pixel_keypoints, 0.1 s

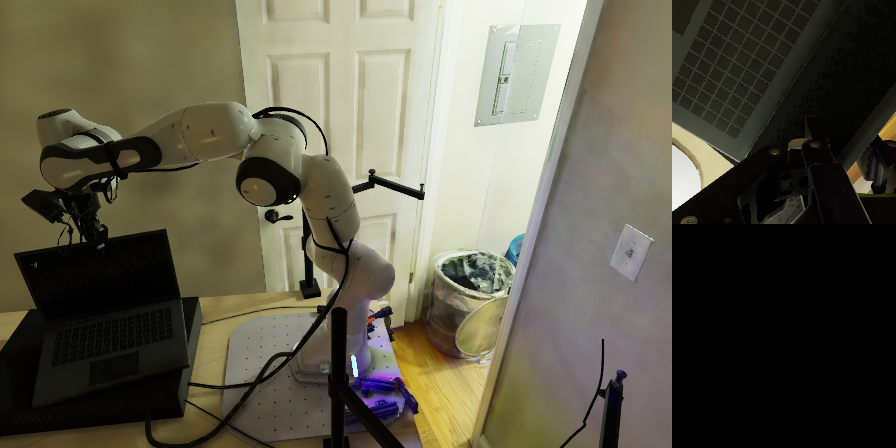R -597 64 1091, -1 86 51, -79 -32 53, 19. Camera 954, 0 -86 -52

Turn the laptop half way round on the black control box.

R239480496256544502251541491
